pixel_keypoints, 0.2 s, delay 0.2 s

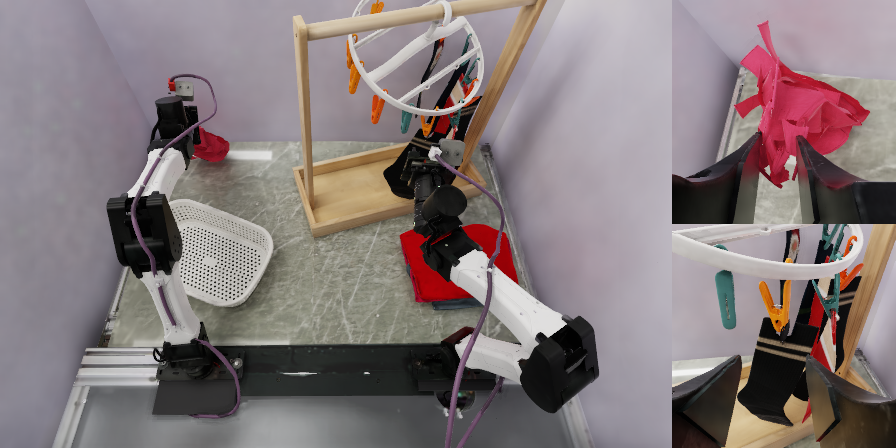R 196 -155 791, 11 -93 35, 99 10 -5, 52. L -422 -263 1026, -27 -54 80, 96 -6 29, 28. Camera 957, 2 -52 -85

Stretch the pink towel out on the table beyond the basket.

R589468500572391500608395500 L362357473346327440338331445
